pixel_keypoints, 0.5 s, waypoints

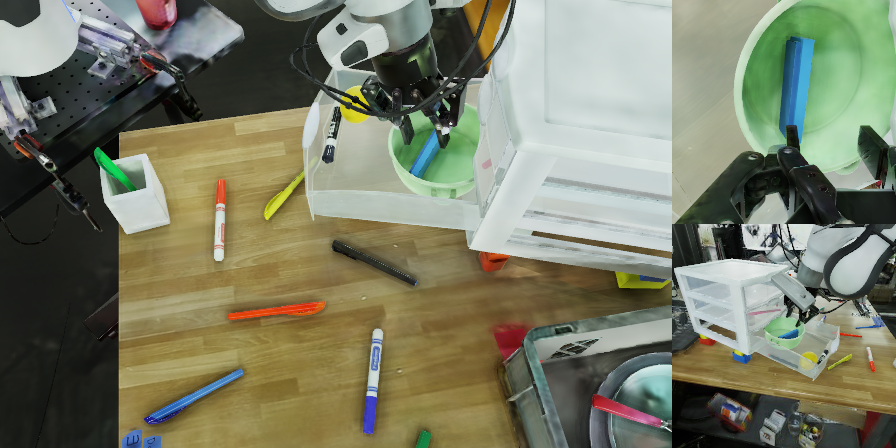R 122 -121 782, 33 60 73, 84 17 -52, 43. Camera 777, 1 -47 -88

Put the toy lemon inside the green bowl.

R557177559498251542551297589
